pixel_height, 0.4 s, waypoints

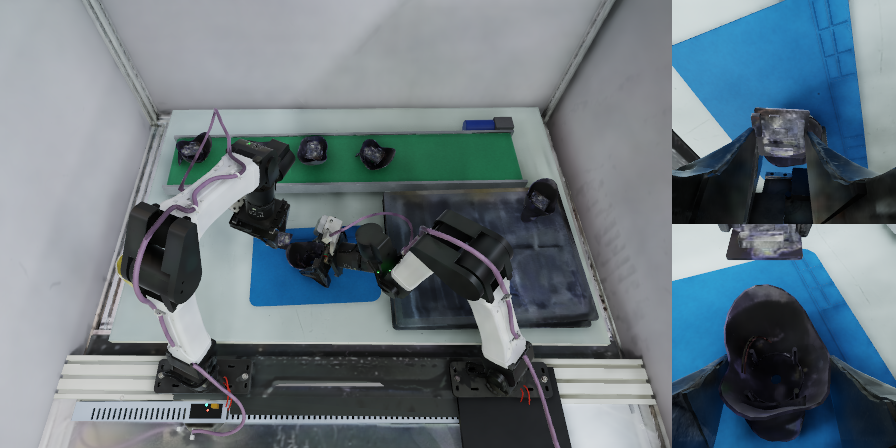R -79 920 447, -92 25 30, 30 -1 95, 76. L -153 846 463, -16 99 -1, 30 5 95, 39. Camera 950, -2 86 50, 100 2 0

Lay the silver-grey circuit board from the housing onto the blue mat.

R311257027498500498486 L267239075502504510489
